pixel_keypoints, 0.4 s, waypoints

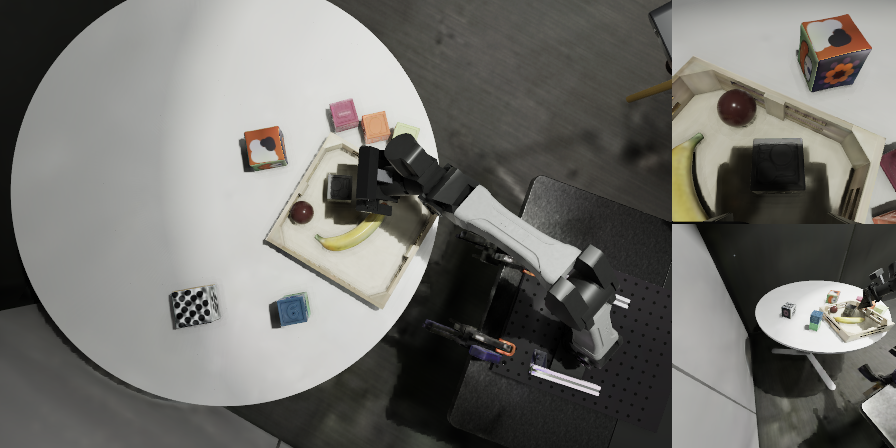R 64 -80 990, -73 -2 69, 7 -100 5, 74. Camera 1073, -1 -5 -100

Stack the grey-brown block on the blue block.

R555442537509475534512416533
